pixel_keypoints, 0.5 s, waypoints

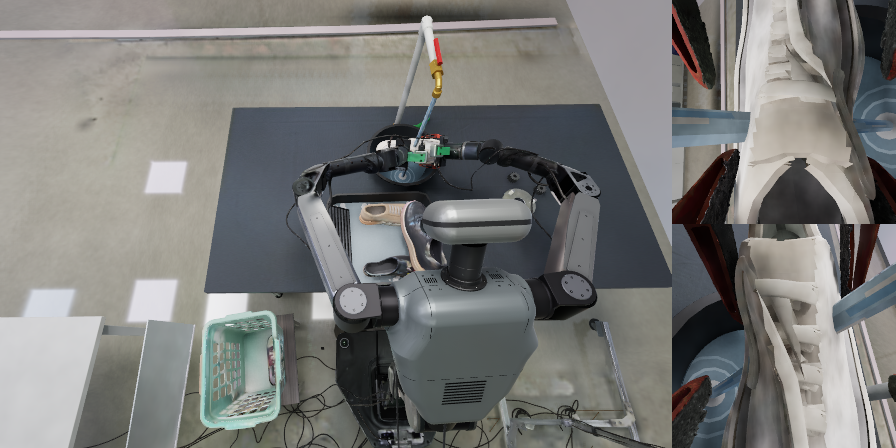R 330 -271 1131, -80 -15 59, 1 -97 -22, 90. L 265 -268 1131, 47 -31 82, -3 93 37, 59. Camera 1166, 0 -36 -93

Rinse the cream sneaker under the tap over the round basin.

R618393505584417506587368504 L560399500570401494570385506
